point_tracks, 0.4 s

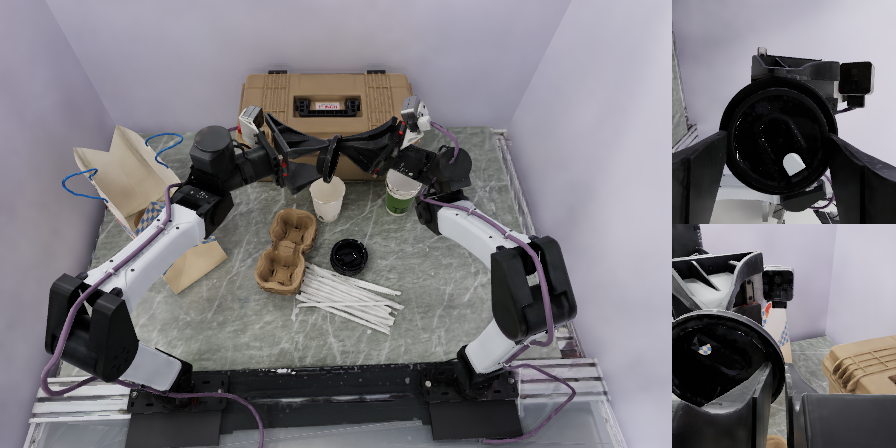R 14 -151 782, -90 -40 -16, 27 -82 51, 10. L -29 -122 768, 87 -39 29, 5 -53 -85, 72. Camera 953, 1 -52 -86
0: (400.2, 170.4, 0.802)
1: (341.5, 148.7, 0.774)
2: (345.8, 137.0, 0.790)
10: (258.8, 180.7, 0.733)
11: (320.2, 139.3, 0.729)
12: (319.5, 173.0, 0.806)

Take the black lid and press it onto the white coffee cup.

0: (400.2, 170.4, 0.801)
1: (340.4, 151.5, 0.770)
2: (346.8, 134.4, 0.793)
10: (259.0, 180.9, 0.733)
11: (320.4, 140.1, 0.730)
12: (319.7, 172.6, 0.806)
